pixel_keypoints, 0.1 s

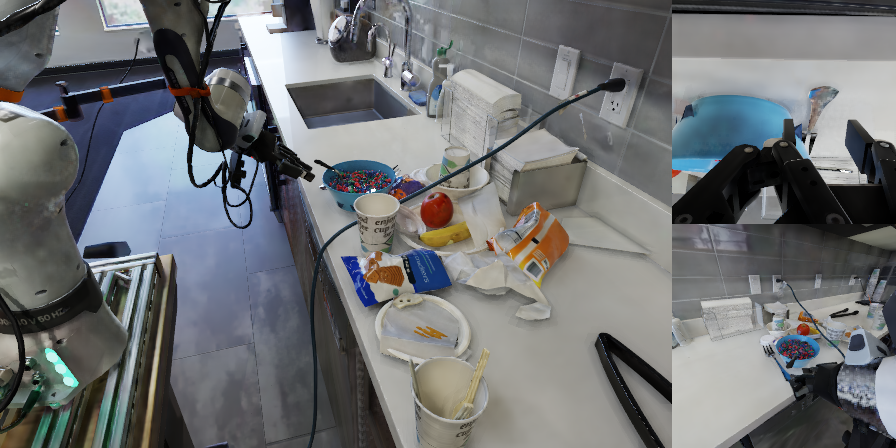R -69 -128 1120, 79 42 44, -19 -52 83, 42. Camera 560, -5 -83 -55

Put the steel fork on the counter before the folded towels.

R446404529486446533483431525
